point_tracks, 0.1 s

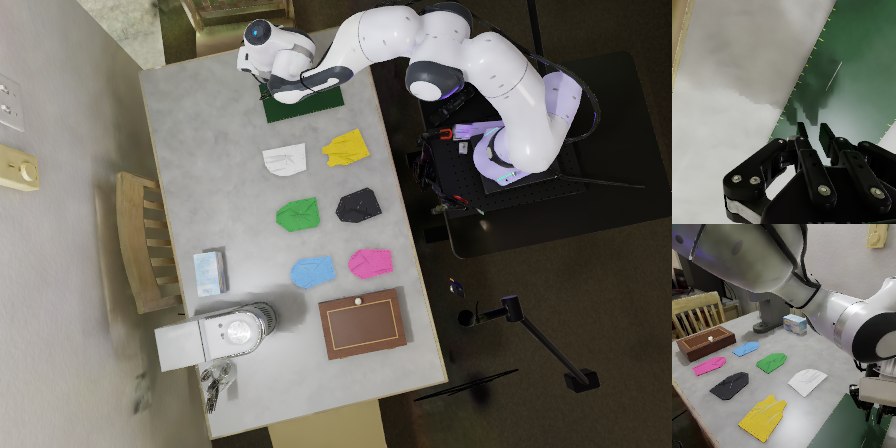R -187 -441 1433, 1 9 100, 60 80 -8, 22. Camera 1414, 0 -10 -99
0: (272.4, 71.6, 1.314)
1: (274.4, 82.6, 1.435)
2: (282.0, 92.7, 1.431)

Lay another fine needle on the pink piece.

0: (269.0, 72.6, 1.320)
1: (270.6, 84.0, 1.441)
2: (278.3, 93.9, 1.438)
